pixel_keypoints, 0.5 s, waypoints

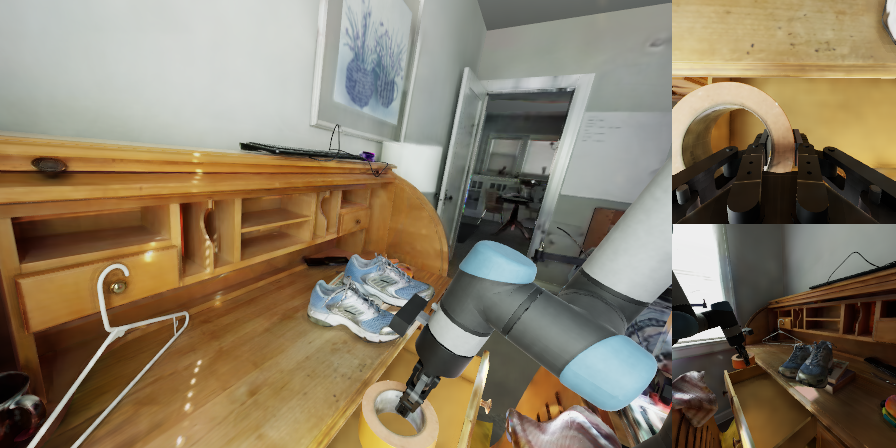R 123 299 458, -31 87 38, 58 -15 80, 22. Camera 571, 10 -96 -24

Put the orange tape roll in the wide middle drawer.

R601709516567786534571773495
